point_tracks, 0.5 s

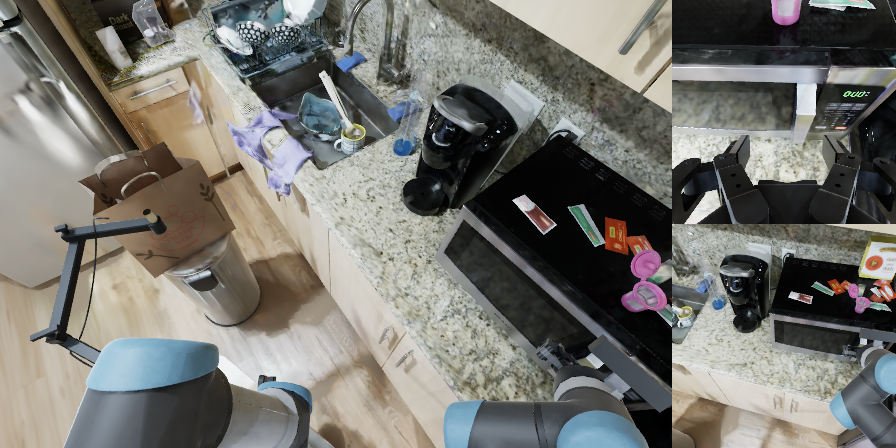R 398 238 589, 49 4 87, 63 67 -39, 65. Camera 917, 0 -51 -86
0: (585.6, 395.7, 0.485)
1: (554.6, 347.6, 0.606)
2: (601.2, 390.3, 0.572)

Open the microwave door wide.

0: (601.9, 404.7, 0.488)
1: (568.9, 355.5, 0.609)
2: (615.5, 399.2, 0.575)
